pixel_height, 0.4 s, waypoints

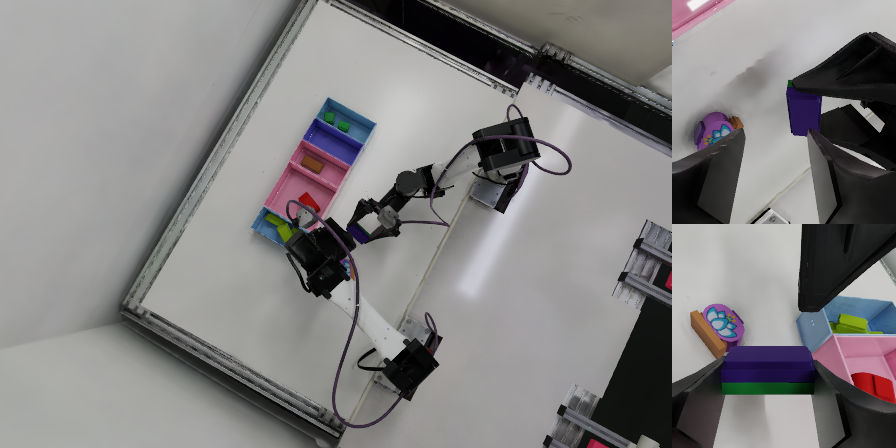R 66 1208 121, -68 12 -72, -72 -31 62, 63. L 11 1166 96, 14 80 58, 75 -47 47, 52. Camera 1336, 0 99 12, 100 0 0

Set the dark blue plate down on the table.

R360232127500500500488 L350239161503499491499
